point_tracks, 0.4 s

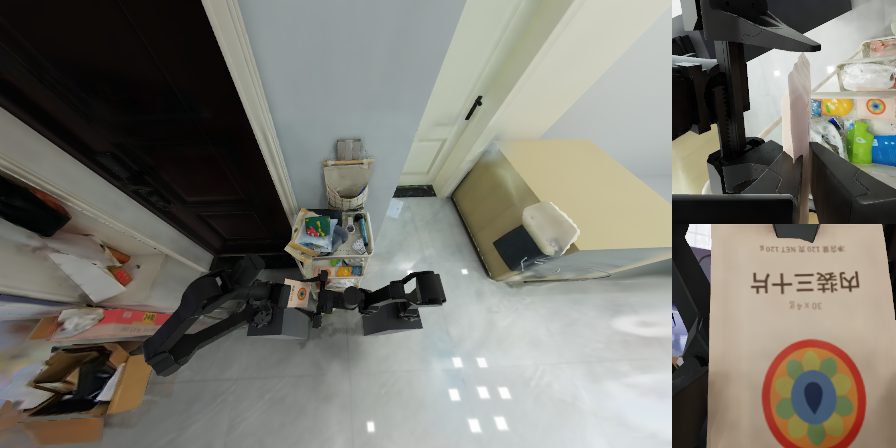R -127 251 667, -99 -13 1, 13 -93 35, 82. L -163 227 616, 60 34 72, -78 8 61, 2. Camera 1094, 0 -53 -85
0: (333.7, 299.4, 0.666)
1: (297.2, 310.5, 0.649)
2: (302.9, 279.9, 0.685)
10: (252.3, 290.3, 0.529)
11: (284.1, 292.8, 0.623)
12: (288.2, 293.8, 0.609)

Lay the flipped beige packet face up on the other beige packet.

0: (333.7, 299.3, 0.666)
1: (297.4, 309.6, 0.650)
2: (302.8, 280.5, 0.684)
10: (252.2, 290.5, 0.529)
11: (279.1, 291.8, 0.639)
12: (293.6, 295.1, 0.592)
